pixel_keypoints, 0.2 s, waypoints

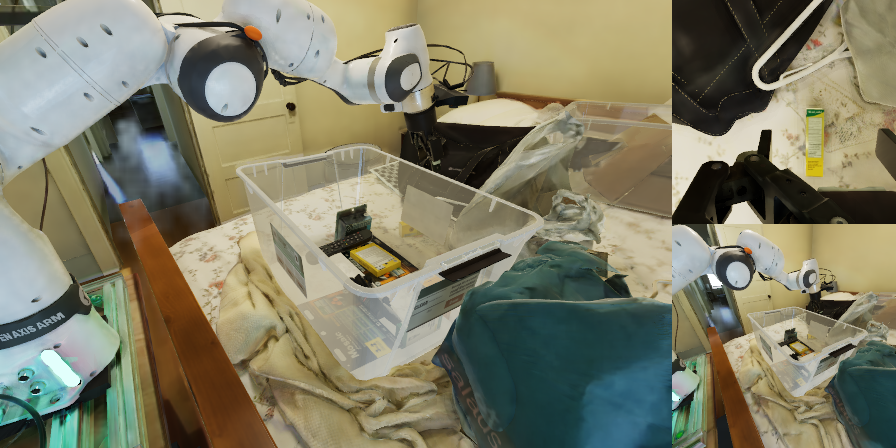R 255 -163 920, 33 74 58, 22 54 -81, 77. Camera 544, -4 -86 -50

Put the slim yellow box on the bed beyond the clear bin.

R582315454582371463600391449
